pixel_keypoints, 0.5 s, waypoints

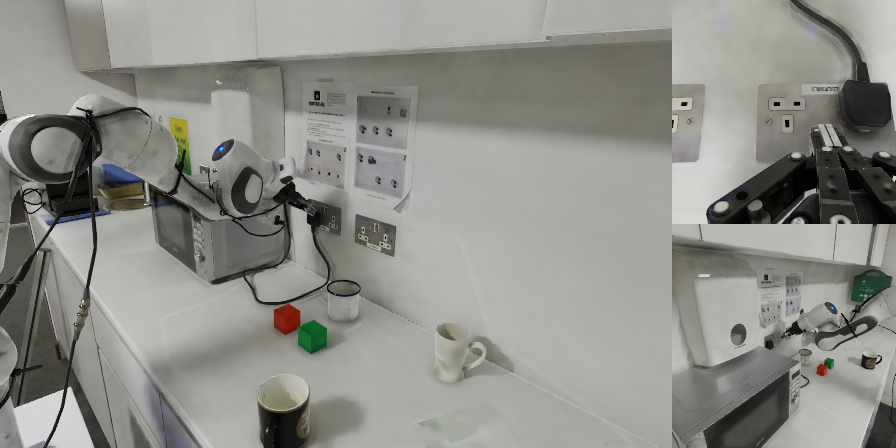R -72 -38 1187, 56 40 72, -69 -25 68, 0. Camera 578, 2 -95 -31

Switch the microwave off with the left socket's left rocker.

R454452537482480534477478534
